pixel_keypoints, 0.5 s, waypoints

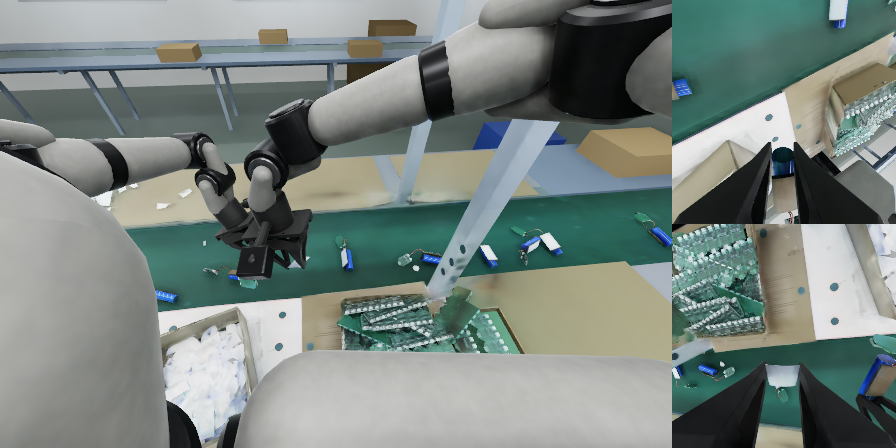R -74 70 456, 22 79 57, -96 9 25, 28. L -171 64 583, 46 76 45, 87 -28 -41, 19. Base. Camera 612, 0 -70 -72

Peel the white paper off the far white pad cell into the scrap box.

R397547507416644441394638435 L330506410367572444362570435
